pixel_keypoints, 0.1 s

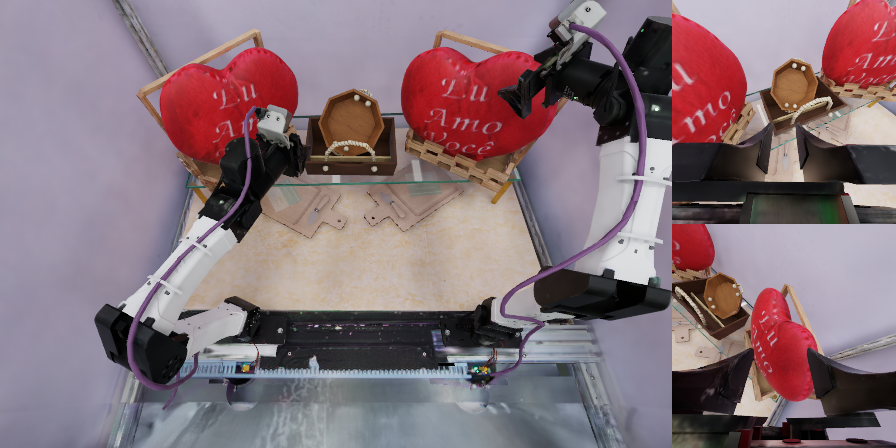R 356 -286 574, -50 -63 59, 71 -69 -14, 83. L -86 -182 697, 43 -74 51, 90 35 -24, 35. Camera 863, -4 -48 -88

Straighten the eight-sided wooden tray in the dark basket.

R729333528648334527688277549 L438430516474384516456375513
